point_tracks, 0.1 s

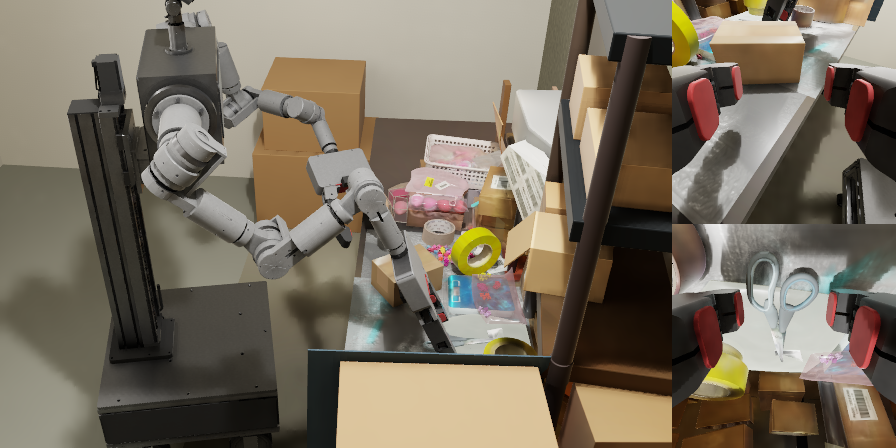R 269 276 1863, 43 73 53, -4 -57 82, 106. L 89 33 2124, 34 83 -45, -93 22 -30, 106. Base. Camera 1311, 0 -83 -56
0: (426.7, 302.6, 1.800)
1: (448.5, 353.3, 1.812)
2: (440.7, 318.1, 1.915)
10: (352.7, 201.3, 2.178)
11: (346.9, 240.8, 2.105)
12: (387.7, 231.0, 2.143)
base: (0.000, 0.000, 0.000)

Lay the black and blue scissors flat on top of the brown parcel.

0: (426.9, 303.1, 1.801)
1: (448.7, 353.8, 1.813)
2: (440.8, 318.6, 1.916)
10: (352.8, 201.3, 2.178)
11: (346.9, 240.8, 2.105)
12: (387.8, 231.0, 2.142)
